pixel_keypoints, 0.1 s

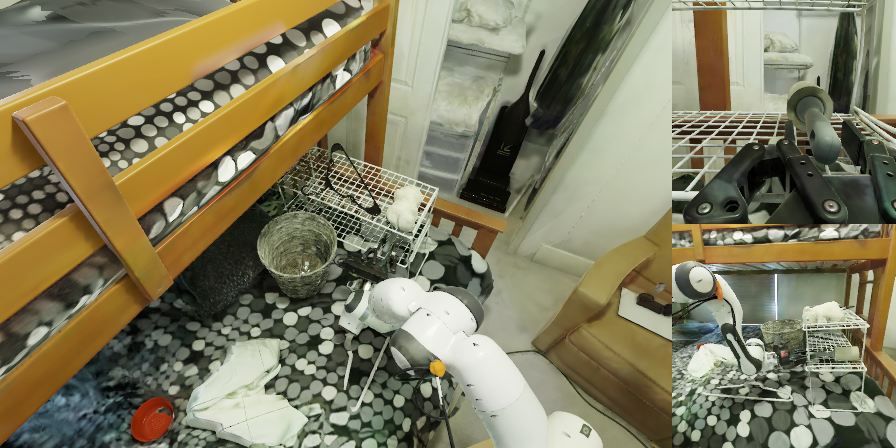R 189 82 1305, 43 -79 43, 90 33 -30, 45. Camera 1213, 0 -67 -74

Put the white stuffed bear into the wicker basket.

R538572497544528496558536499
